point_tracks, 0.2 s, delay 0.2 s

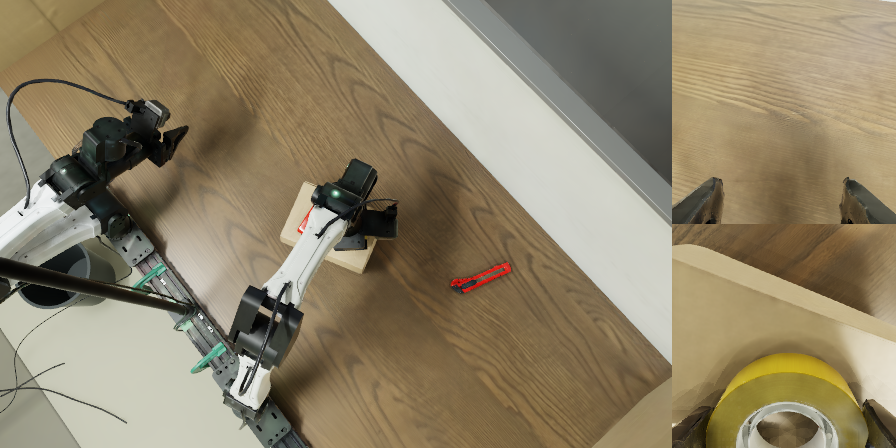R 42 21 1131, 20 23 95, -1 97 -24, 55. L -342 -212 1108, 55 -56 62, 78 60 -14, 44. Camera 1225, 0 -23 -97
0: (345.6, 220.3, 1.017)
1: (355.5, 216.8, 1.140)
2: (355.5, 250.6, 1.122)
10: (130.3, 151.1, 1.034)
11: (186.1, 132.8, 1.103)
12: (163.9, 115.5, 1.113)

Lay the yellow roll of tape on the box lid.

0: (345.7, 219.8, 1.016)
1: (355.6, 213.1, 1.141)
2: (355.5, 254.3, 1.119)
10: (130.3, 151.1, 1.034)
11: (186.1, 132.9, 1.104)
12: (163.9, 115.6, 1.113)
